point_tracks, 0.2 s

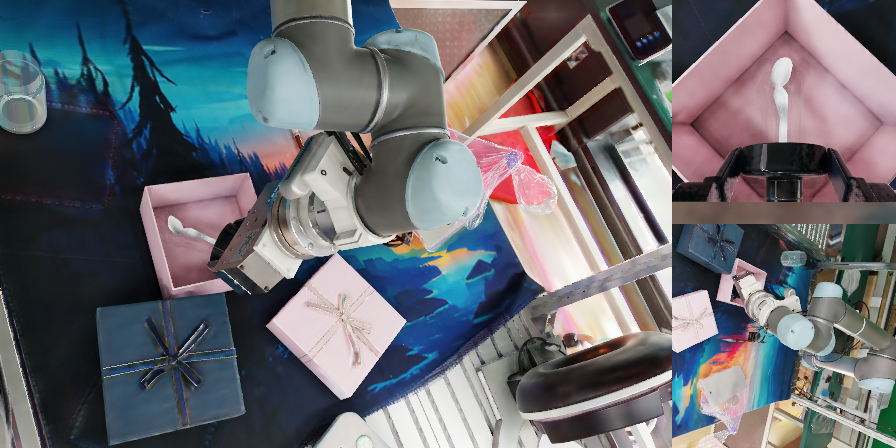R -145 30 766, -68 17 71, 37 -75 54, 64. Camera 761, 39 -39 -83
0: (283.1, 231.2, 0.681)
1: (214.1, 270.4, 0.744)
2: (243.6, 222.6, 0.789)

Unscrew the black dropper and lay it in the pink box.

0: (281.6, 232.4, 0.684)
1: (214.7, 268.5, 0.750)
2: (241.1, 225.7, 0.791)
